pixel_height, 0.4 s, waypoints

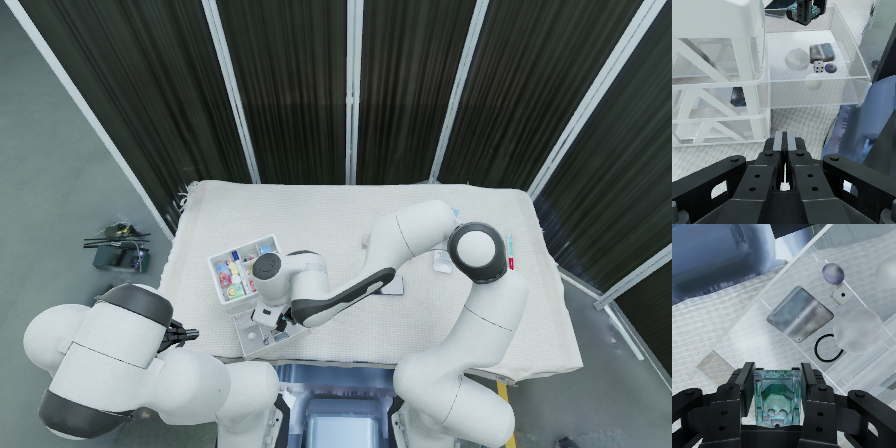R -164 1104 414, 2 100 0, -93 2 36, 32. L -434 1087 360, 76 58 29, 36 0 -93, 1. Camera 1243, -1 83 56, 100 2 0

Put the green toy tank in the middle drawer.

R285321111501502502468 L192335156500500500499
